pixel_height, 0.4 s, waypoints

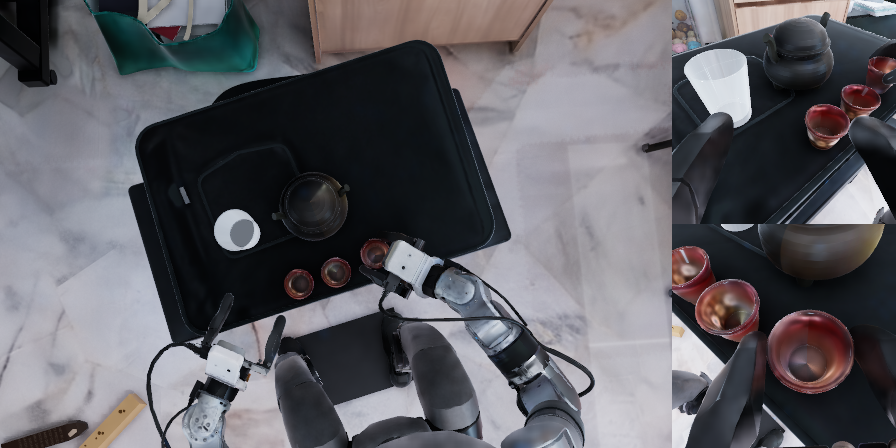R 68 998 67, -70 60 40, 47 -4 88, 48. L -124 955 -23, 36 27 89, 93 -6 -36, 69. Camera 1748, 0 99 12, 100 0 0

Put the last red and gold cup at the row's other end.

R375258745501498500490 L254312792500500500501
